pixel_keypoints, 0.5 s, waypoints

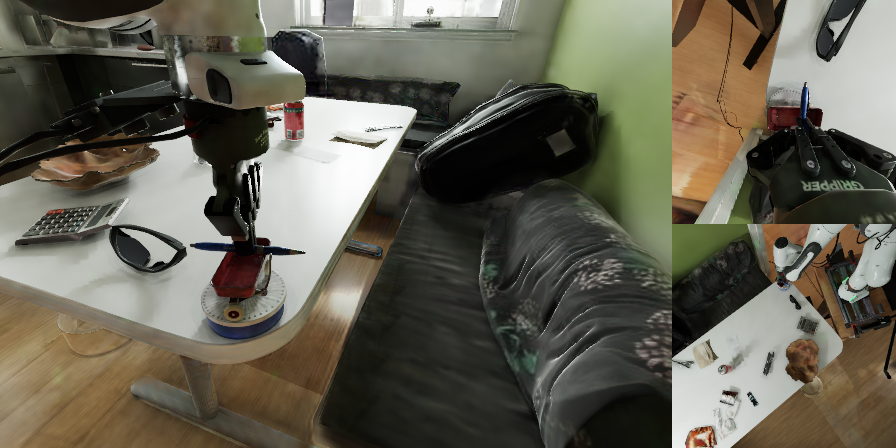R -110 23 396, -3 86 51, 3 -51 86, 10. Camera 317, 3 -86 -51

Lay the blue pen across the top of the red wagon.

R395380493400553447415503538
